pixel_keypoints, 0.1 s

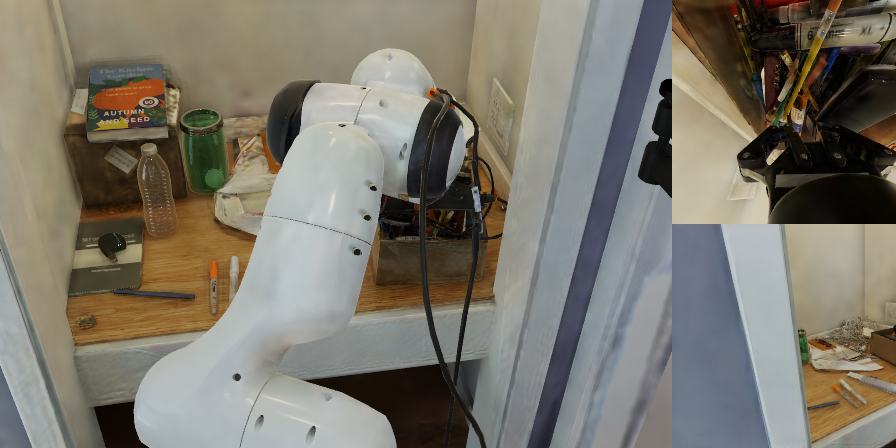R 195 -55 1484, 13 39 91, -99 2 13, 32. Camera 961, 0 -79 -62

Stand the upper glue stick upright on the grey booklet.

R598432514610471513587472513
